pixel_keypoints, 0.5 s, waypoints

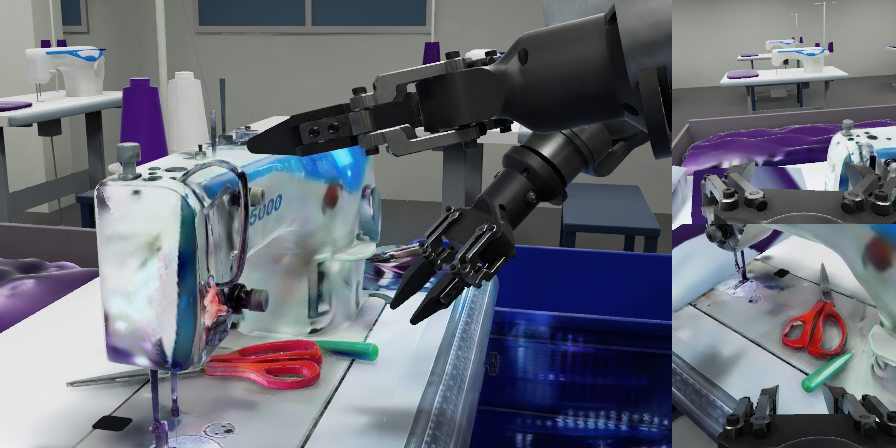R 71 81 816, -69 72 -11, -40 -24 89, 43. L -21 -48 453, -90 15 42, 39 -19 90, 89. Camera 327, 0 -97 -23

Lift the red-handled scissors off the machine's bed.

R592556442496694468493654482
